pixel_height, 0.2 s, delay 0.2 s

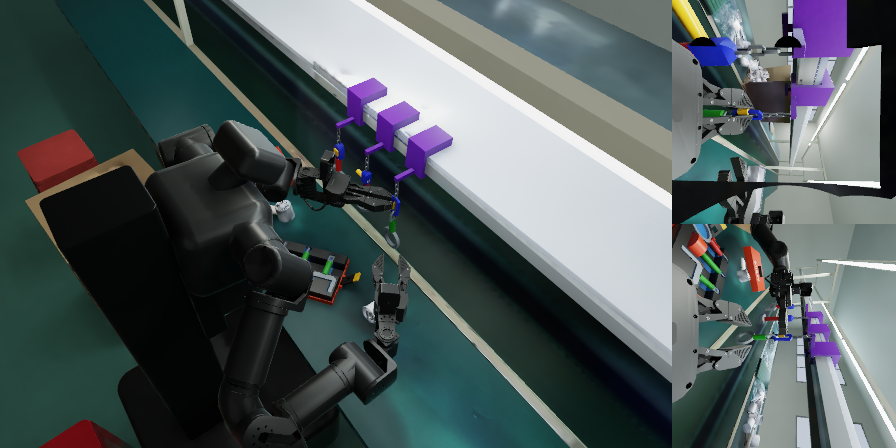R 139 1061 788, 9 9 99, 100 0 -9, 40. L 139 1002 943, 94 -1 -33, -33 1 -94, 14. Camera 1292, 0 76 65, 100 1 0

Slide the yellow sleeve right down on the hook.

R391261231500500500501 L388206274500500502495
